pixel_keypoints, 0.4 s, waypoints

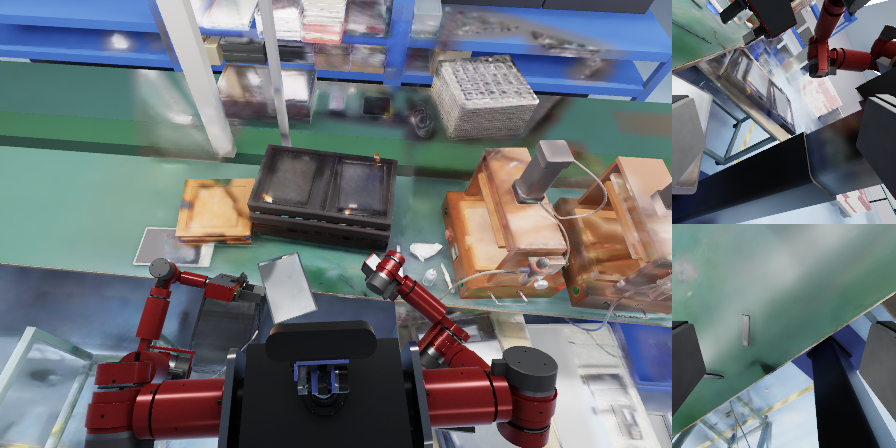R 145 217 1294, -7 43 90, 69 67 -27, 78. L -241 219 1160, 97 22 4, 3 5 -100, 78. Camera 1253, 0 -54 -84

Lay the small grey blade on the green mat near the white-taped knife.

R536567517526575515542603507 L372603523405610523412608521
